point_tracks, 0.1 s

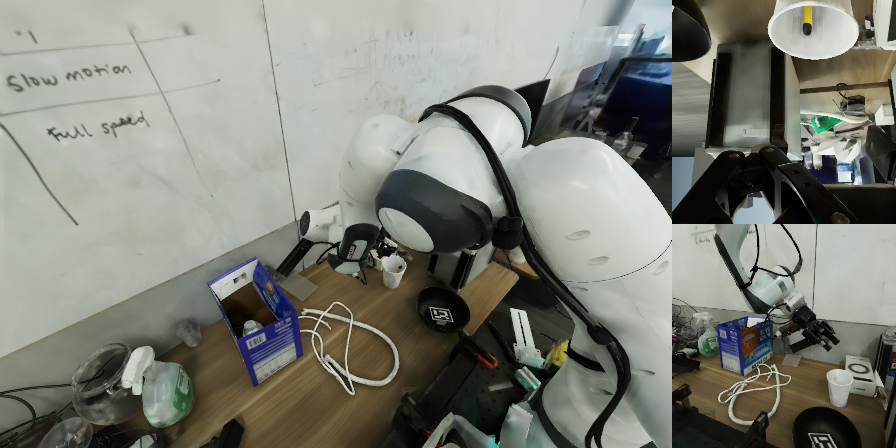R 177 69 925, 75 22 63, -45 -52 72, 59. Camera 836, -3 -80 -60
0: (363.7, 237.8, 0.850)
1: (394.8, 251.2, 0.896)
2: (381.1, 237.7, 0.953)

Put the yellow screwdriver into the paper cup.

0: (371.5, 222.5, 0.785)
1: (399.7, 247.6, 0.835)
2: (378.3, 230.3, 0.908)
